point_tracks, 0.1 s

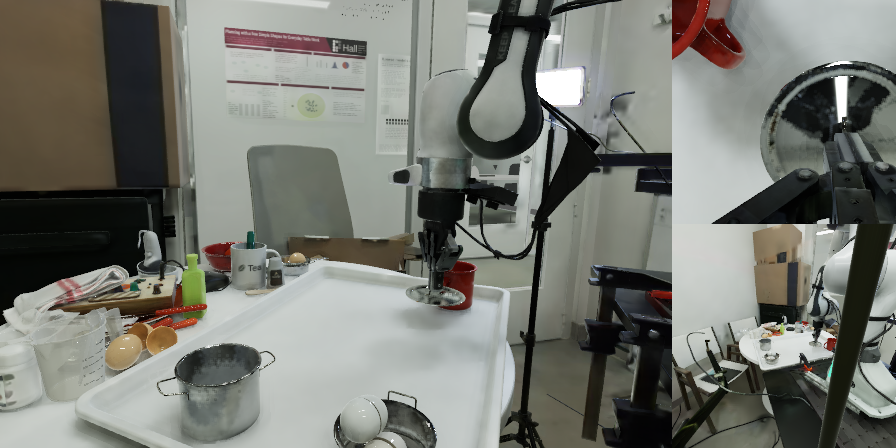R 171 104 685, -1 98 18, 19 18 -97, 2. Camera 309, 0 -99 -17
0: (439.5, 215.7, 0.664)
1: (432.9, 282.5, 0.696)
2: (438.4, 286.7, 0.674)

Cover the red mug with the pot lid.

0: (455.0, 175.4, 0.706)
1: (449.4, 240.6, 0.735)
2: (454.7, 242.8, 0.715)
